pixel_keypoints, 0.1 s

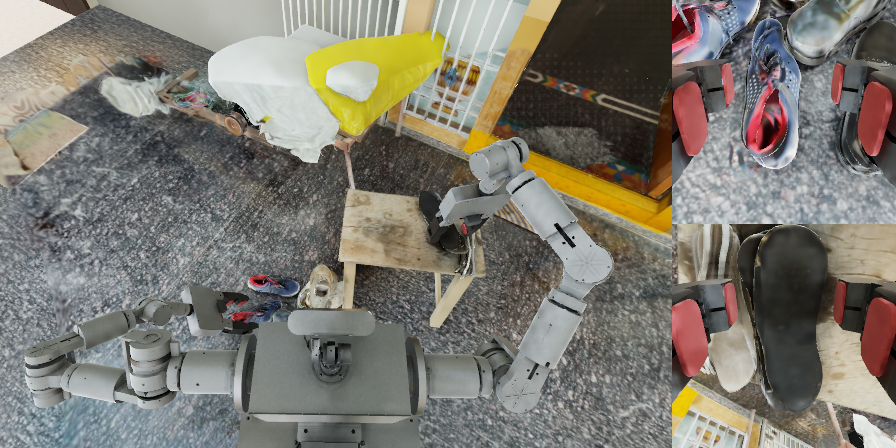R 379 31 1199, -4 43 90, -98 18 -13, 106. L -362 370 1485, 52 25 82, 38 79 -49, 106. Camera 1586, 2 -53 -85

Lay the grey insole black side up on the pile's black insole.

R625489501629508500597517501 L391631500
